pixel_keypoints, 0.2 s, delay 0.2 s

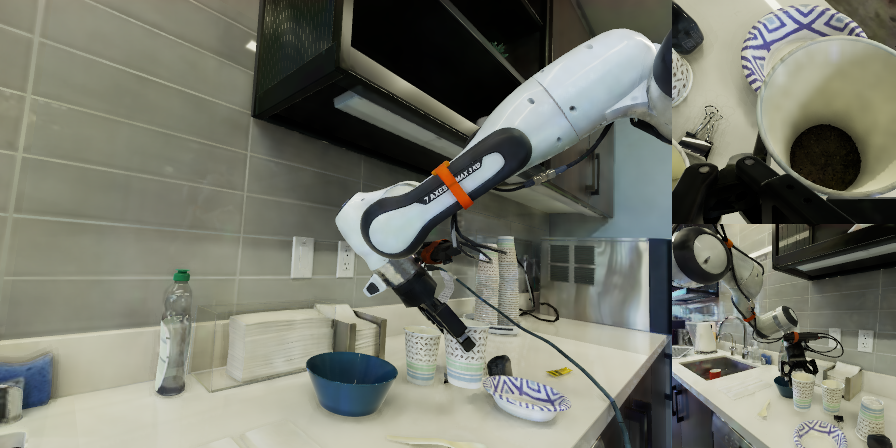R 242 227 635, 65 76 1, 8 -6 -100, 77. Camera 287, 7 -99 8

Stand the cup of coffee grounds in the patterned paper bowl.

R585600493616660487638680496
